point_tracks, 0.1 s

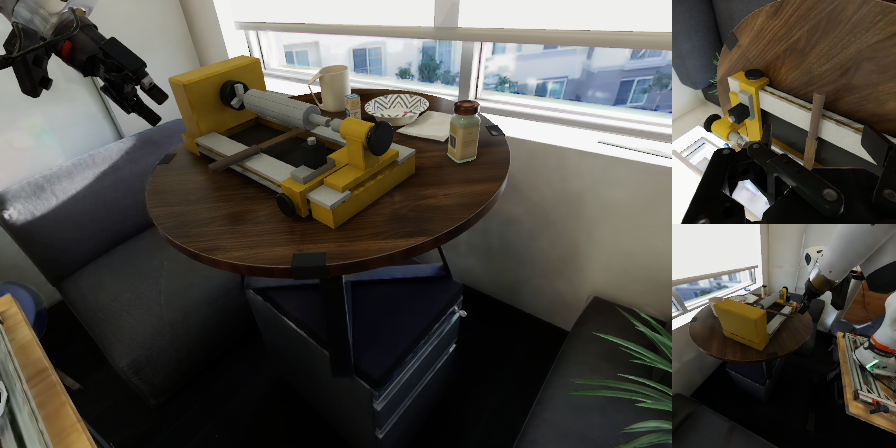R -292 -185 626, 70 64 32, -51 15 84, 89. Camera 370, -11 -79 -60
0: (96.9, 57.8, 0.588)
1: (166.0, 99.3, 0.580)
2: (158.1, 125.5, 0.672)

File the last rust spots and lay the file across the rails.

0: (98.1, 61.3, 0.591)
1: (166.4, 102.8, 0.582)
2: (158.8, 128.6, 0.674)
